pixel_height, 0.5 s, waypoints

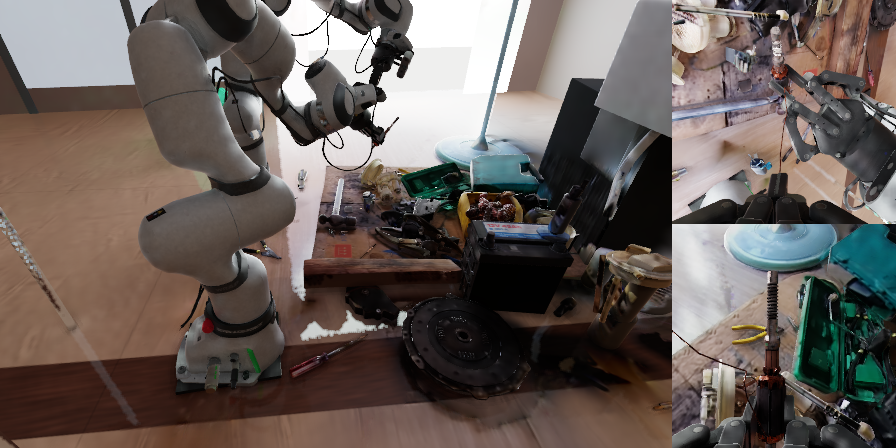R 140 406 1095, 55 70 46, 63 1 -78, 23. L 110 288 1193, -36 70 -62, 4 -65 -76, 1. Camera 642, 0 56 83, 100 0 0

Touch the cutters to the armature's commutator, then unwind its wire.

R378142230498500500478 L368092363502500500499
